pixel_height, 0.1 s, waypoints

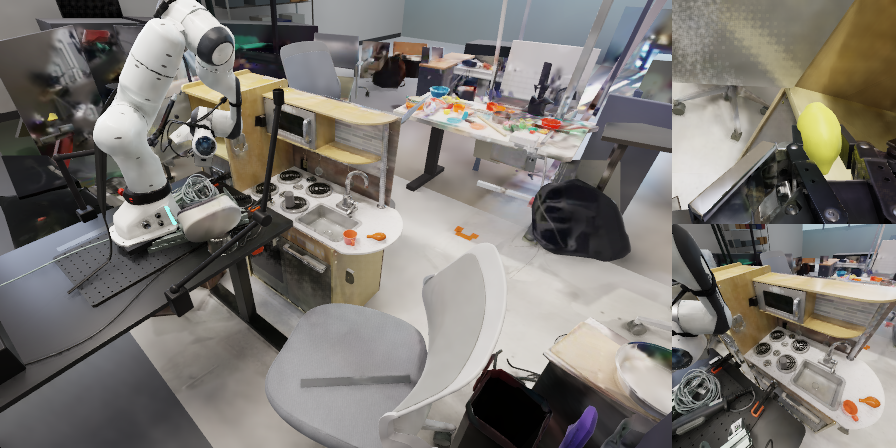R -583 641 1452, -38 33 86, 72 -48 50, 34. Camera 903, 0 60 80, 100 -1 0

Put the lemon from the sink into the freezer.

R205140245503518523466
